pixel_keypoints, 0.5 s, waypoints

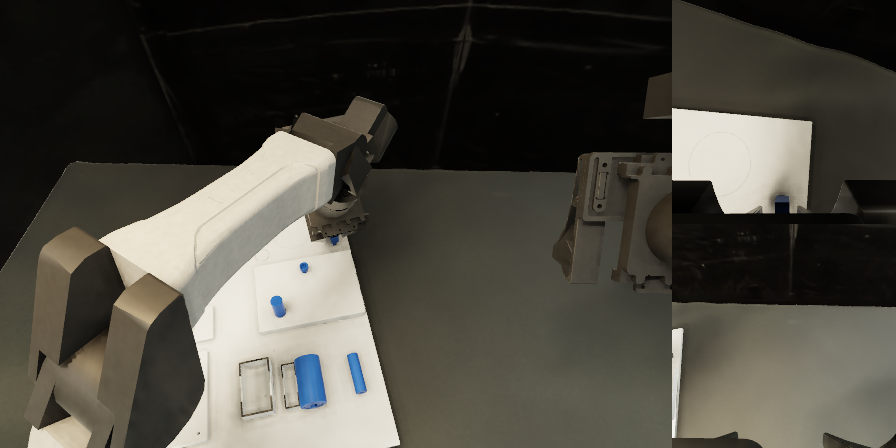R 249 29 369, 6 -18 98, 100 1 -6, 73. L -5 18 619, -12 14 98, 96 -23 15, 30. Camera 539, -3 -60 -80

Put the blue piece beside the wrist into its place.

R868620500713545500816548501 L508500504512509503485520504
